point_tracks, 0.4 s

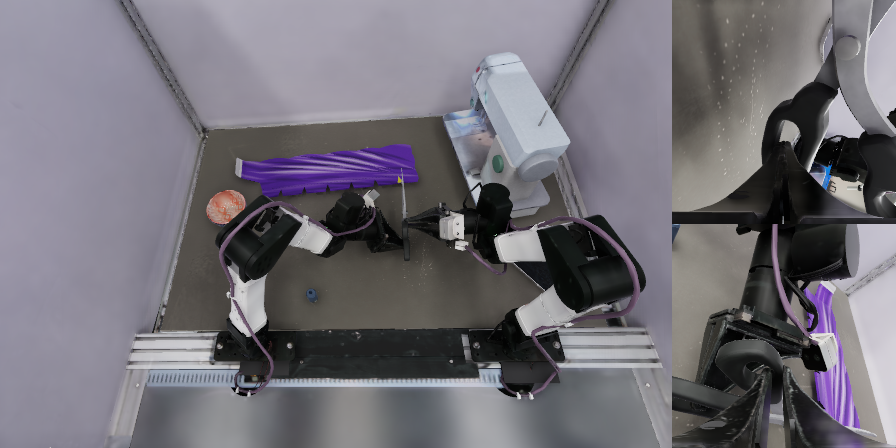R 176 -2 880, -99 7 11, -9 -98 -19, 10. L 174 48 956, 92 3 40, 36 -50 -79, 0. Camera 932, -10 -49 -87
0: (461.5, 219.6, 0.867)
1: (410.2, 229.4, 0.883)
2: (409.5, 217.1, 0.878)
10: (361.8, 242.0, 0.908)
11: (404.9, 240.8, 0.948)
12: (401.1, 244.3, 0.964)

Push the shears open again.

0: (461.5, 219.6, 0.867)
1: (410.1, 227.4, 0.882)
2: (409.6, 219.2, 0.879)
10: (340.2, 237.9, 0.911)
11: (381.6, 234.5, 0.962)
12: (377.6, 237.7, 0.978)
